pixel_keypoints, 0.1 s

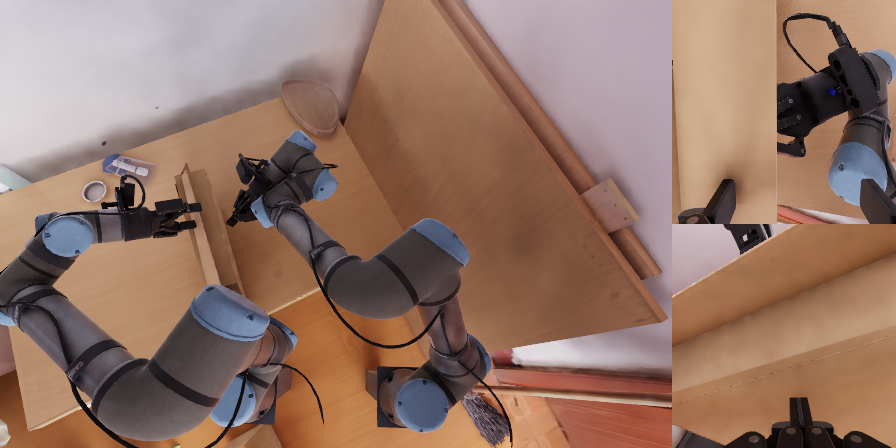R -296 -5 1067, -70 68 21, -39 -61 69, 1. L -347 -21 950, 82 -14 55, 44 -46 -77, 88. Camera 1986, 1 -33 -94

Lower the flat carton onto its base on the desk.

R429452503402497506401494501 L319493502375468502367499502
